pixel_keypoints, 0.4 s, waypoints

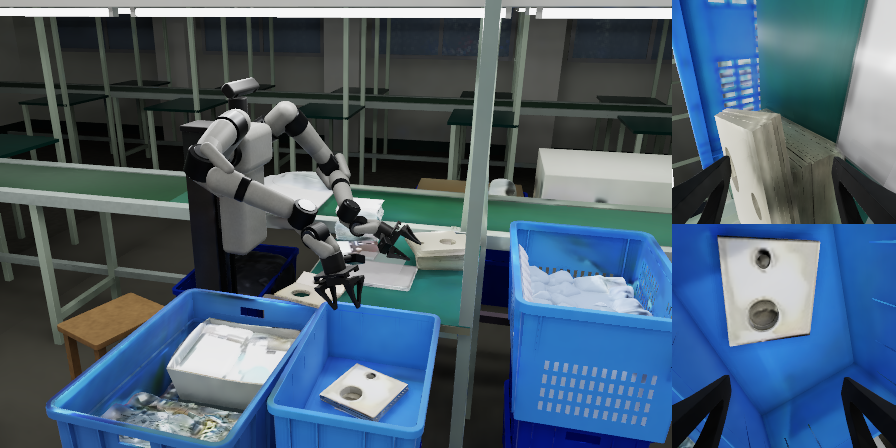R 24 201 1481, 29 95 13, 77 -15 -62, 70. L 248 85 1916, 84 54 -2, -48 77 41, 65. Camera 812, 0 -94 -34

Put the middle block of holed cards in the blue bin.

R496553500497621498523618501 L552513498577556497589529499
